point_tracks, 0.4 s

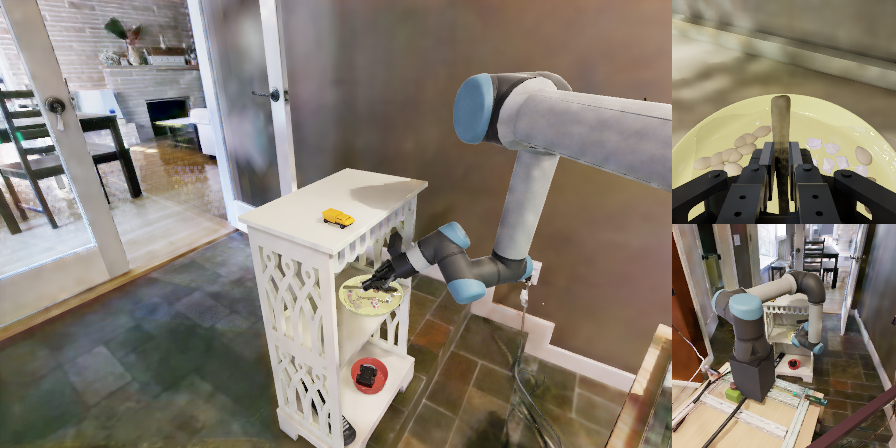R 95 176 950, -73 52 44, 24 -41 88, 9. Camera 278, -4 -91 -42
0: (402.5, 265.5, 0.897)
1: (367.8, 287.4, 0.937)
2: (369.3, 281.6, 0.963)

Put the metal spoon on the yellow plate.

0: (402.5, 267.1, 0.899)
1: (368.0, 287.9, 0.944)
2: (369.1, 283.9, 0.961)
